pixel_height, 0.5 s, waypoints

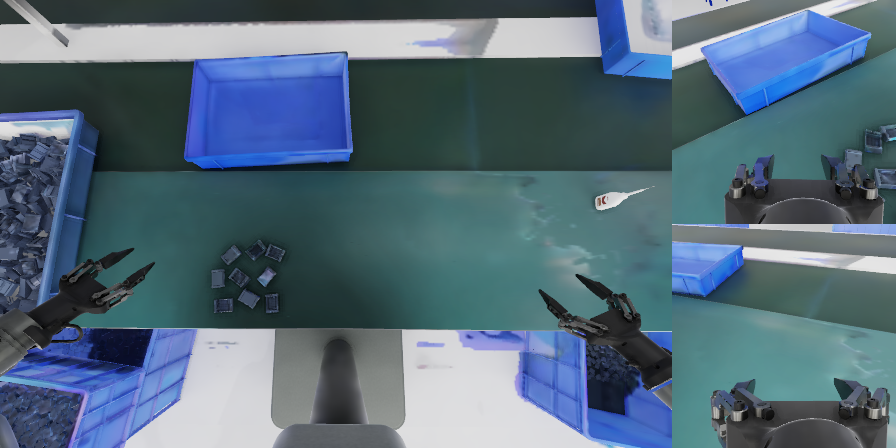R 457 569 2, -30 59 75, 94 3 35, 89. L -414 552 53, 38 63 68, 85 6 -53, 55. Camera 710, -1 97 22, 100 1 0

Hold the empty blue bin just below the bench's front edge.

L184215145495536523499
